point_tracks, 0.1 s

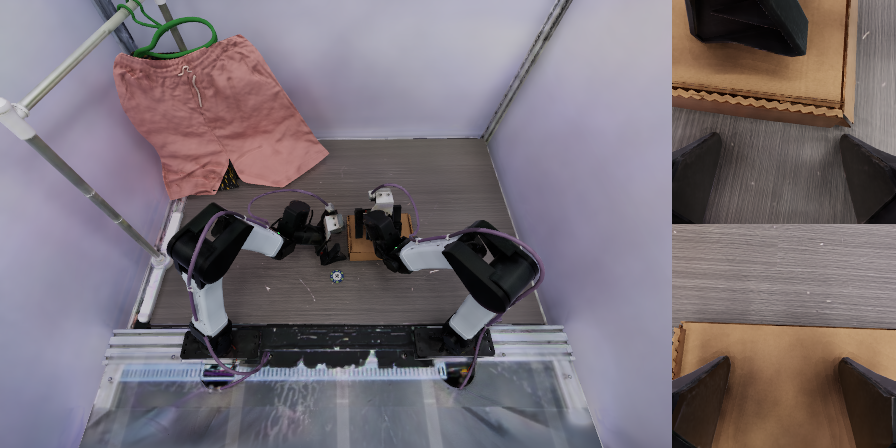R 121 -10 930, -3 -55 84, 100 -8 -1, 78. L 17 60 926, 90 8 43, 17 85 -50, 88. Camera 855, -1 -49 -87
0: (380.9, 244.2, 0.829)
1: (359.1, 222.2, 0.930)
2: (390.4, 219.7, 0.929)
10: (304.8, 241.3, 0.874)
11: (344.5, 259.2, 0.898)
12: (338.4, 228.4, 0.953)

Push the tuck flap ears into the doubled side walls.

0: (380.6, 239.6, 0.834)
1: (359.6, 216.3, 0.932)
2: (390.9, 214.4, 0.930)
10: (305.4, 241.1, 0.874)
11: (345.3, 258.4, 0.899)
12: (338.9, 227.8, 0.952)
